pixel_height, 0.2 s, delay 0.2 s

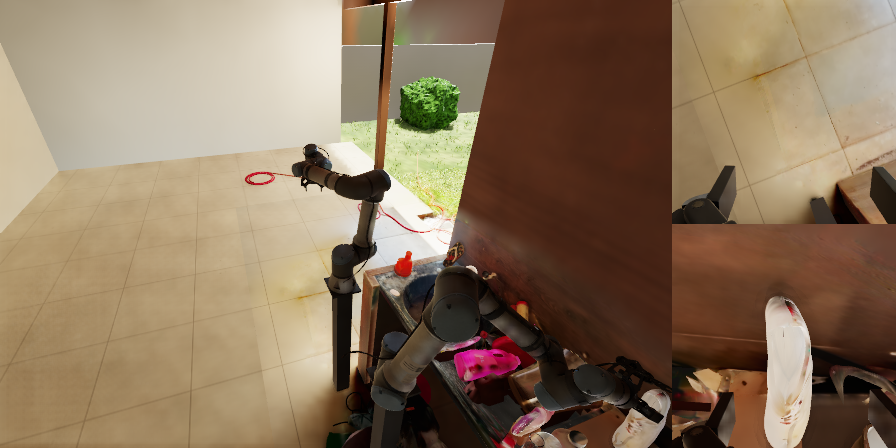R 891 947 569, 79 59 18, 33 -16 -93, 87. L -138 865 1862, 0 96 27, 100 1 -5, 88. Camera 1208, 0 51 86, 100 0 0

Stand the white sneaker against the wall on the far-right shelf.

R636400265500500500501 L314191342500500500500
